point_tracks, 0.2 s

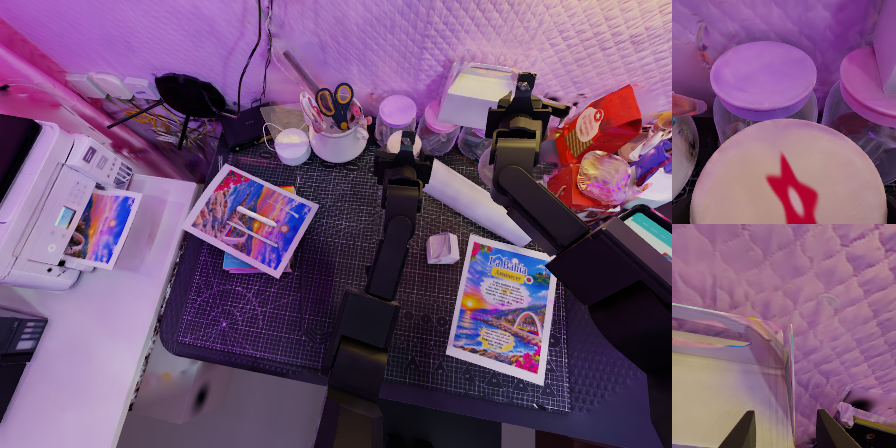R 365 -255 664, 33 -80 51, 91 14 -38, 25. L 153 -167 754, 16 -72 67, 99 10 -12, 76. Camera 828, -8 -32 -94
0: (514.9, 136.5, 0.603)
1: (505.8, 96.9, 0.673)
2: (531.1, 96.7, 0.655)
10: (401.8, 184.4, 0.673)
11: (424.7, 152.1, 0.748)
12: (382.2, 148.8, 0.760)

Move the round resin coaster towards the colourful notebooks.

0: (517.8, 130.7, 0.609)
1: (509.0, 91.9, 0.678)
2: (534.4, 91.7, 0.661)
10: (393.7, 197.5, 0.675)
11: (411.1, 162.5, 0.751)
12: (378.0, 160.6, 0.759)
